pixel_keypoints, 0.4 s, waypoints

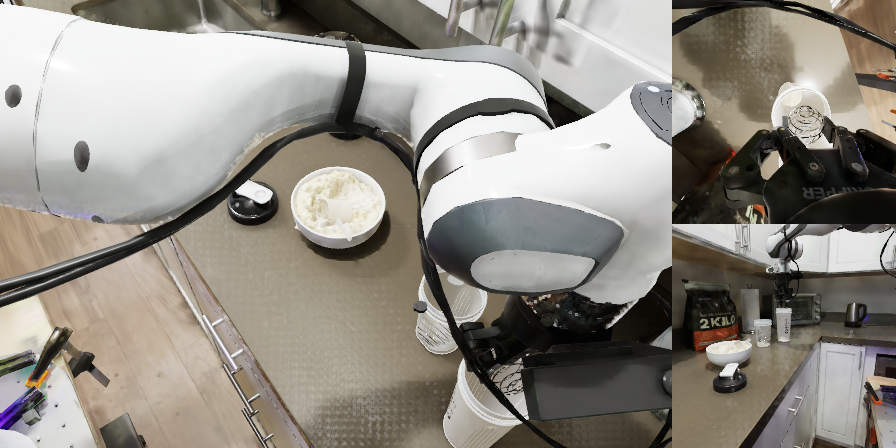R 185 157 543, -3 63 78, -99 6 -8, 50. Camera 728, 1 -62 -78

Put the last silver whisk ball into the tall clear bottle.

R702643514704715513631726513
